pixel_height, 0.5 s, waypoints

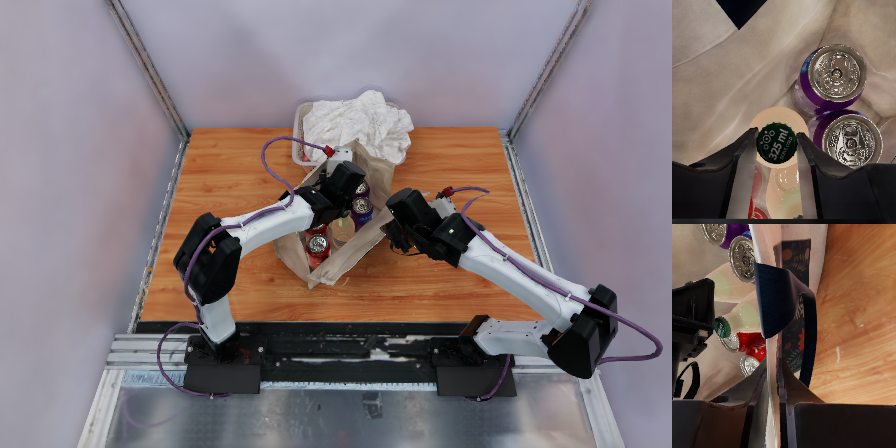R 109 766 429, -14 74 66, 57 61 -56, 5. L -7 817 564, 7 59 80, 100 0 -9, 31. Camera 970, -1 87 50, 100 2 0

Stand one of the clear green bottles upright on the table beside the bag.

R387228204500500501495 L338191170499501500469
